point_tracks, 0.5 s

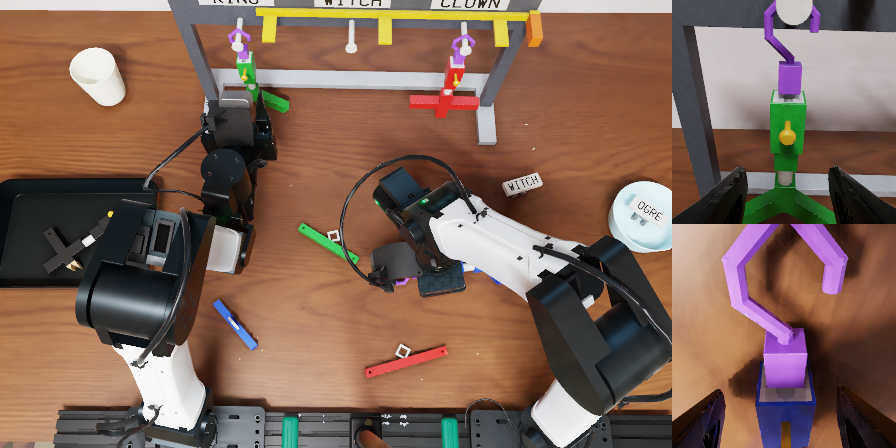R 163 76 900, 20 33 92, -12 -93 36, 56. L -138 -190 855, 3 -93 37, 100 1 -4, 44. Camera 892, 0 -34 -94
0: (435.6, 249.7, 0.789)
1: (442.6, 294.2, 0.886)
2: (433.8, 248.9, 0.913)
10: (238.4, 169.4, 0.811)
11: (266.4, 98.8, 0.853)
12: (224.6, 98.8, 0.856)

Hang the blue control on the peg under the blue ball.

0: (436.9, 250.4, 0.790)
1: (443.6, 294.2, 0.887)
2: (435.3, 250.6, 0.914)
10: (238.4, 169.4, 0.811)
11: (266.5, 98.9, 0.854)
12: (224.5, 98.8, 0.856)
